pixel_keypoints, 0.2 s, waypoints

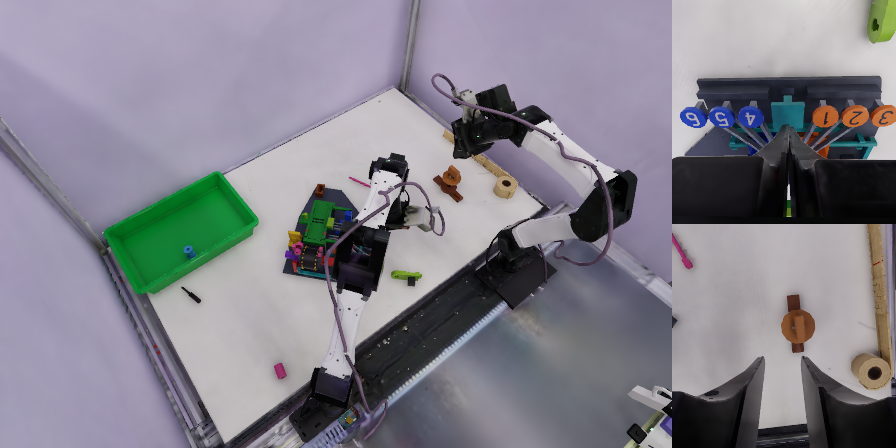R 341 -201 1149, -31 -6 95, 88 -41 26, 32. L 120 20 1147, 18 57 80, -20 82 -54, 0. Camera 1055, 0 -55 -83

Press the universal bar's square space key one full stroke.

R652383500617395501630386499 L539473504543517504543508504
